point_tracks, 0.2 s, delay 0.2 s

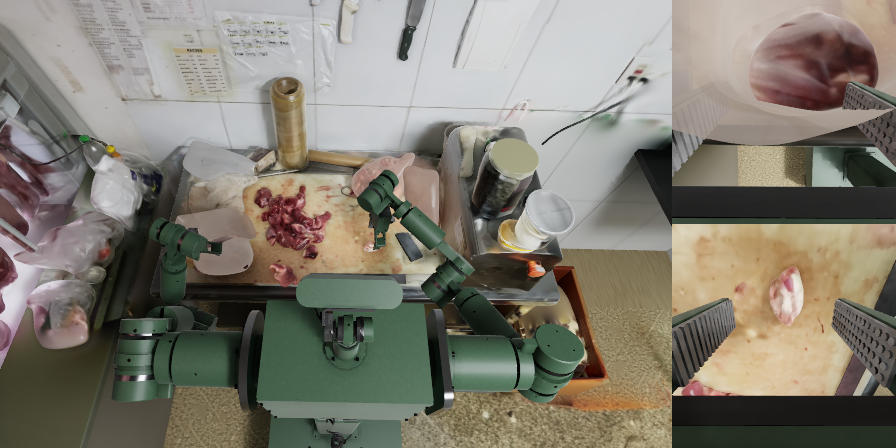R 132 46 1391, -3 49 87, 15 86 -48, 75. L -423 90 1285, -1 22 97, 100 2 1, 85. Camera 1309, 2 -52 -86
0: (378.5, 220.2, 1.287)
1: (371.5, 225.5, 1.414)
2: (376.9, 249.7, 1.369)
10: (191.5, 245.7, 1.168)
11: (220.6, 252.4, 1.286)
12: (187.7, 251.8, 1.285)

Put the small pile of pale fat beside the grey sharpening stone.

0: (378.5, 225.3, 1.314)
1: (372.3, 231.4, 1.439)
2: (376.3, 253.4, 1.396)
